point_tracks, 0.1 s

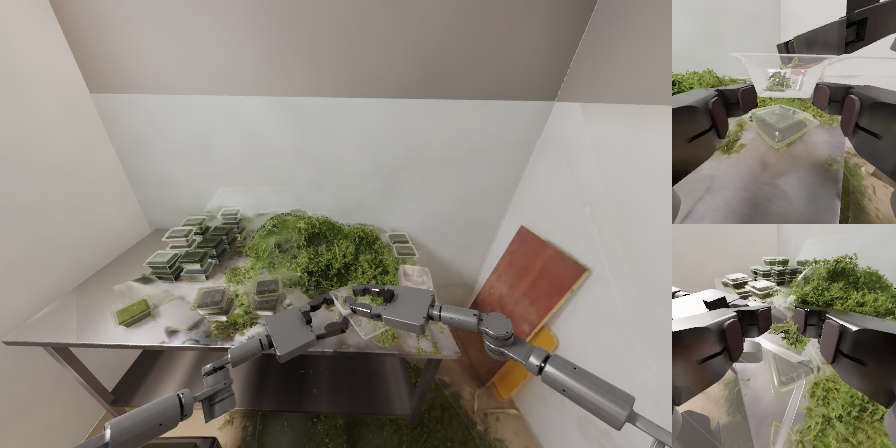R 57 268 852, -80 2 60, 55 -38 74, 34. L 29 318 875, 84 -21 49, 53 44 -73, 72. Base. Camera 816, 2 -87 -49
0: (380.8, 301.8, 0.780)
1: (347.5, 300.3, 0.832)
2: (354.8, 291.4, 0.872)
10: (315.8, 320.1, 0.815)
11: (350.6, 315.9, 0.841)
12: (337.2, 299.0, 0.908)
base: (0.000, 0.000, 0.000)

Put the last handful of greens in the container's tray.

0: (380.4, 300.7, 0.782)
1: (347.4, 299.3, 0.835)
2: (354.6, 290.4, 0.874)
10: (315.9, 319.7, 0.815)
11: (349.4, 313.7, 0.847)
12: (338.4, 300.0, 0.902)
base: (0.000, 0.000, 0.001)
